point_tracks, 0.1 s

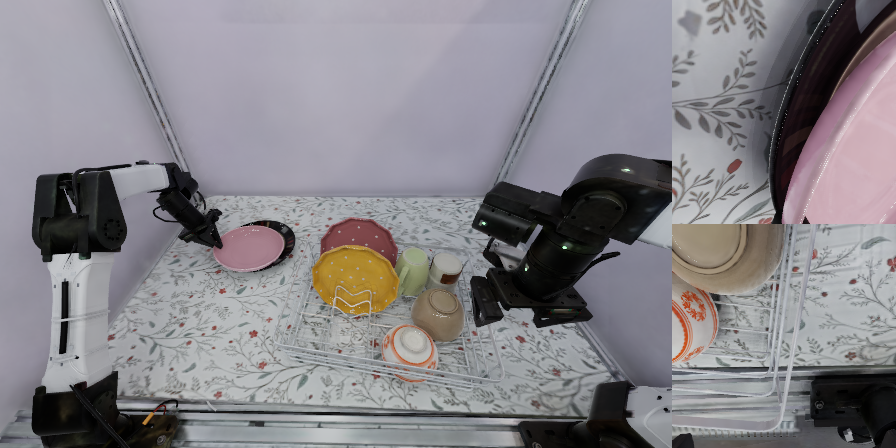R 279 154 416, 2 77 64, 100 0 -3, 94. L -347 61 760, 44 72 54, 89 -39 -22, 4. Camera 579, -1 -77 -64
0: (545.9, 270.7, 0.339)
1: (473.2, 319.2, 0.418)
2: (545.1, 319.9, 0.414)
10: (187.3, 214.7, 0.695)
11: (221.3, 243.2, 0.757)
12: (214.8, 246.3, 0.762)

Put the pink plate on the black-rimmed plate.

0: (546.0, 270.6, 0.339)
1: (473.2, 319.1, 0.418)
2: (545.2, 319.8, 0.414)
10: (191.9, 210.7, 0.700)
11: (228.3, 236.3, 0.763)
12: (223.5, 239.2, 0.769)
